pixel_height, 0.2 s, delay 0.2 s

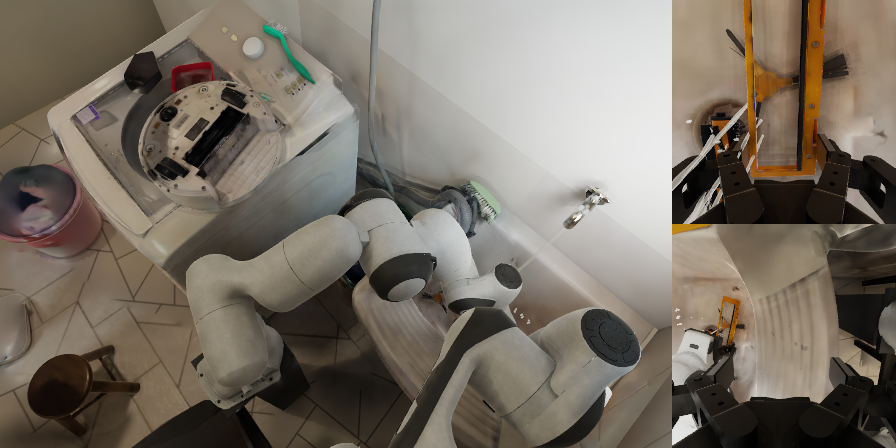R 309 806 98, -1 100 -2, -75 -2 -66, 85. L 395 1247 309, -3 99 -10, -90 -7 -43, 56. Camera 1300, 0 89 46, 100 0 0

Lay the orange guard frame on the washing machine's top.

L478304215503500503460
